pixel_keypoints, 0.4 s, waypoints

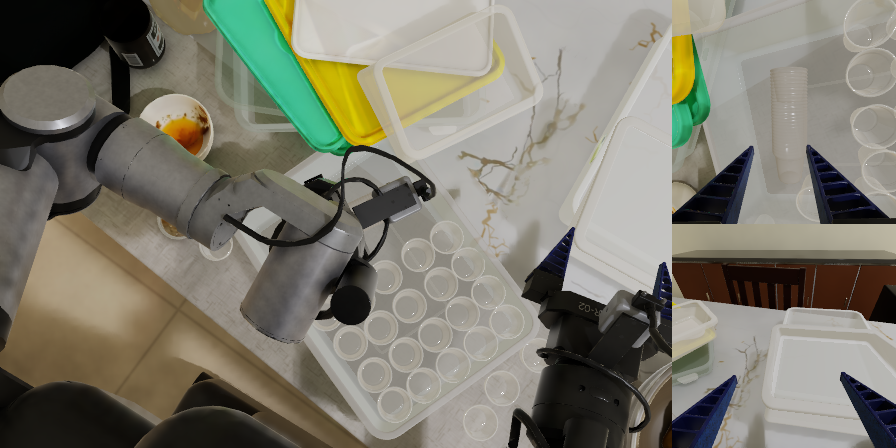R 311 32 787, 36 -84 41, 93 37 -8, 103. L 6 -6 905, 17 -17 97, 42 90 9, 55. Camera 965, 0 -17 -99

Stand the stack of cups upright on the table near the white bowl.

L494524559522537552497458552
